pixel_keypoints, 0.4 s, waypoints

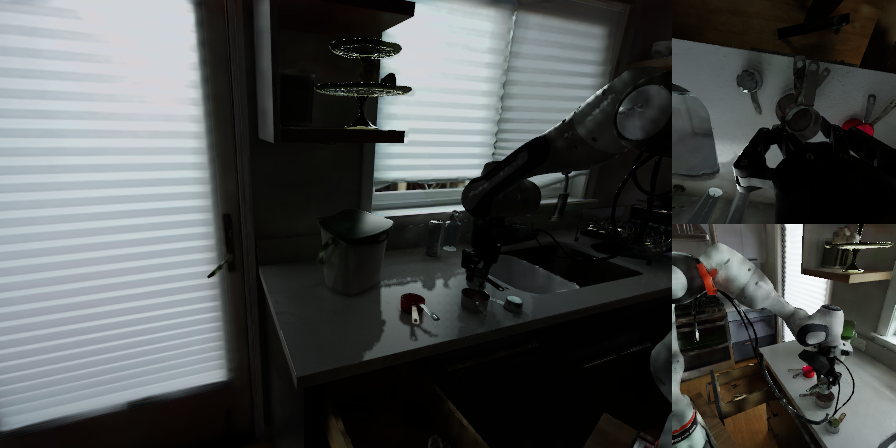R 428 159 990, -3 94 33, -89 13 -45, 61. Camera 537, 2 -96 -29

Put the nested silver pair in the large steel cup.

R646523512645576499636580516
